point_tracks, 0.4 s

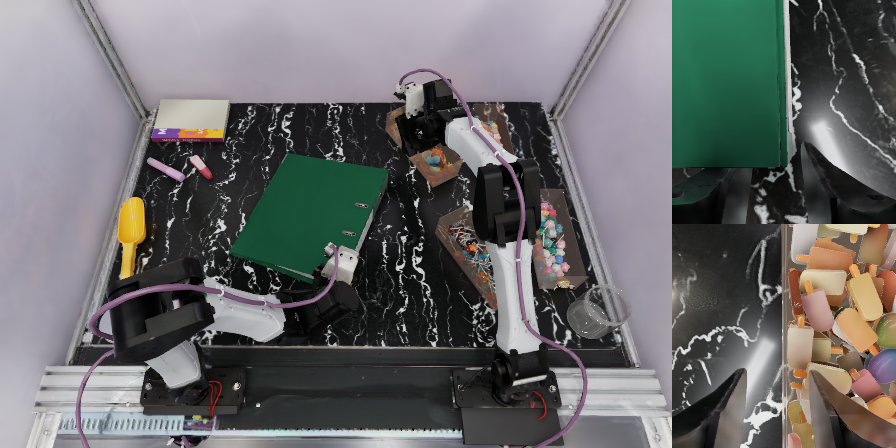R 188 -199 1155, -32 -10 94, 87 -43 25, 33. L 3 142 987, 32 -37 87, 92 36 -18, 29. Camera 949, -2 -51 -86
0: (434.3, 142.6, 1.042)
1: (401.1, 149.9, 1.149)
2: (418.4, 141.9, 1.162)
10: (317.7, 319.7, 0.882)
11: (347.5, 293.7, 0.983)
12: (327.1, 285.1, 0.992)

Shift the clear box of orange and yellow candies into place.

0: (434.2, 142.3, 1.042)
1: (401.1, 149.3, 1.149)
2: (418.1, 141.4, 1.162)
10: (318.8, 318.3, 0.881)
11: (349.2, 292.0, 0.980)
12: (328.7, 283.5, 0.989)
